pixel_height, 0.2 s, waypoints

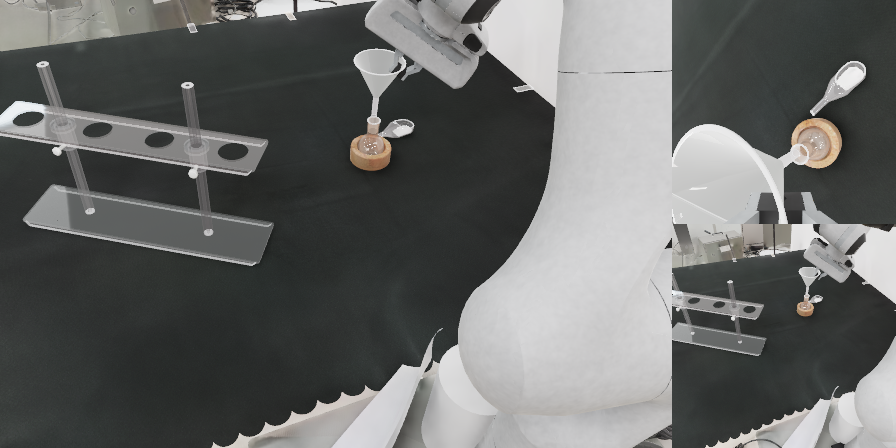R 134 521 926, -47 88 9, 86 48 -19, 3. Camera 719, 3 70 72, 100 -4 0

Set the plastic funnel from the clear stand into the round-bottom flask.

R399072196500500500497
